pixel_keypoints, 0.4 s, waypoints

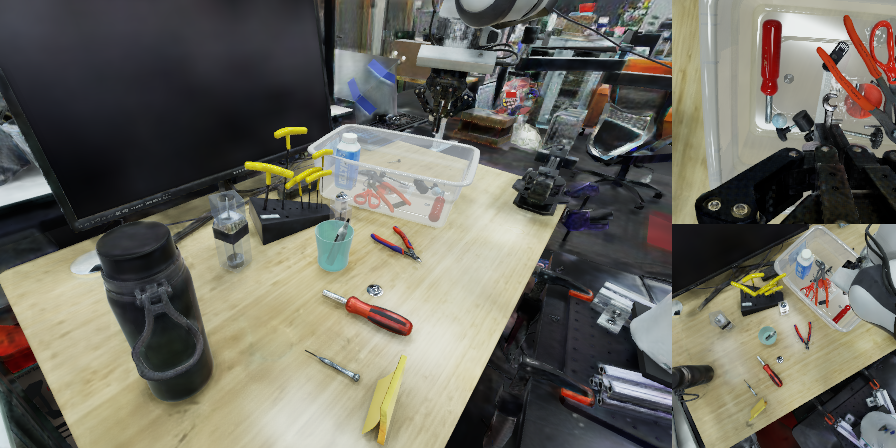R 232 -225 751, -3 77 64, -93 -25 26, 5. Camera 434, 5 -83 -55

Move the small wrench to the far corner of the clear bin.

R595302587590380572582378568
